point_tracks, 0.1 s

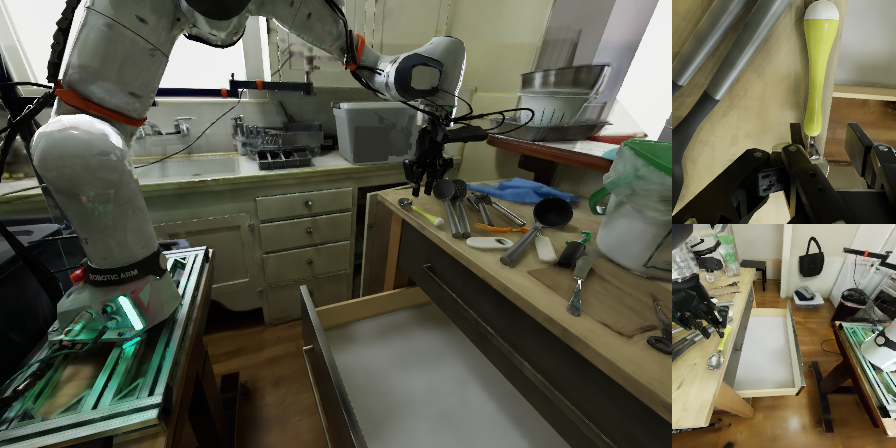R 235 -89 741, -3 90 44, -92 15 -36, 37. Camera 317, 2 -90 -44
0: (429.8, 146.5, 0.688)
1: (430.3, 190.4, 0.751)
2: (413.4, 192.6, 0.730)

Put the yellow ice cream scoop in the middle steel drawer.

0: (426.8, 154.9, 0.701)
1: (427.8, 197.4, 0.763)
2: (411.0, 199.7, 0.744)
